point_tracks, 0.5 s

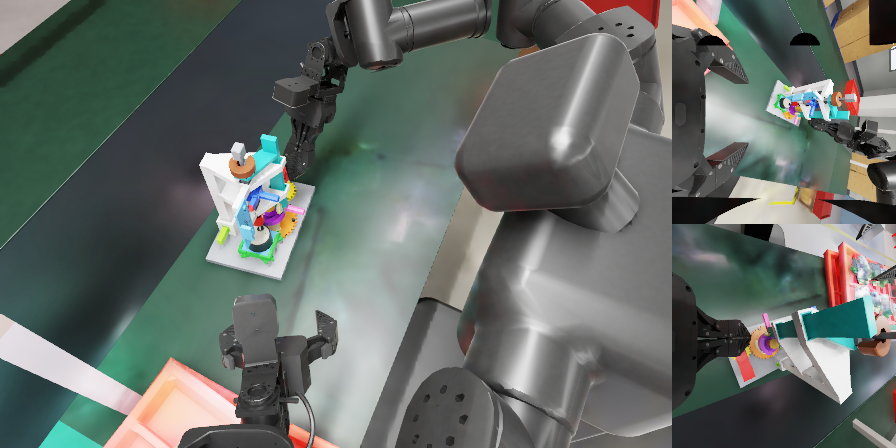R -85 -108 967, -26 80 54, -83 -47 31, 0. L -86 147 726, -8 -22 97, 99 -10 6, 108. Camera 886, 0 -52 -85
0: (308.2, 118.8, 0.903)
1: (298.9, 174.3, 0.964)
2: (291.2, 170.1, 0.970)
10: (278.1, 356.4, 0.610)
11: (321.8, 313.4, 0.730)
12: (239.9, 322.5, 0.722)

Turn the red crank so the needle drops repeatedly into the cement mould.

0: (304.7, 99.5, 0.929)
1: (295.5, 154.2, 0.992)
2: (288.1, 150.0, 0.998)
10: (278.0, 356.4, 0.610)
11: (321.7, 313.4, 0.730)
12: (239.8, 322.5, 0.722)
